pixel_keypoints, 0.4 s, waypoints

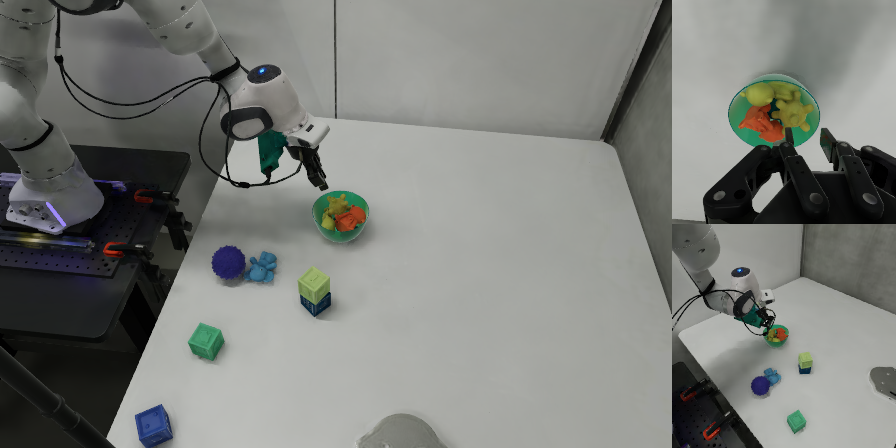R -35 -110 1279, 33 59 74, -14 -74 66, 36. Camera 1041, 0 -67 -75

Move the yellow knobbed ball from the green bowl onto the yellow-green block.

R471389500491451497487425502
